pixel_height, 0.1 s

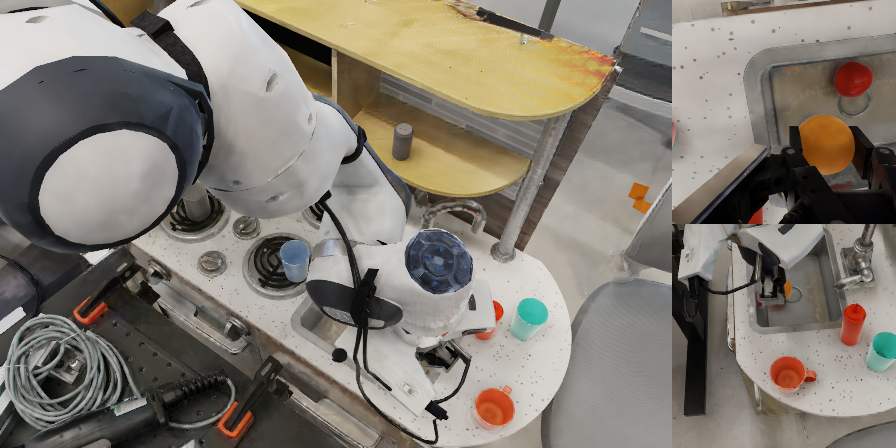R 109 835 361, 1 99 15, -76 -9 65, 39. Camera 896, 0 82 58, 100 0 0

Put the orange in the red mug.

R418366057512494502461
